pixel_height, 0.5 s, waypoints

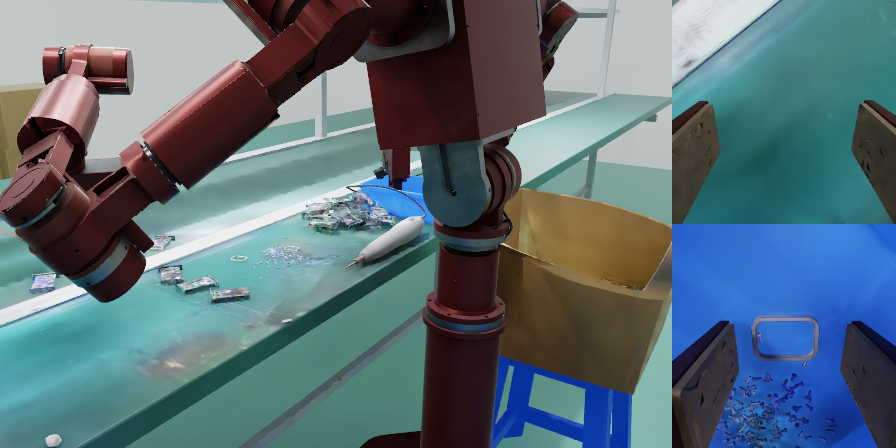R 147 415 1497, 1 100 0, -9 0 100, 42. L -382 327 889, -9 96 25, 95 0 32, 55. Camera 440, 0 31 95, 100 0 0

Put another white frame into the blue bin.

R387168109499493502499 L085250113500500500501
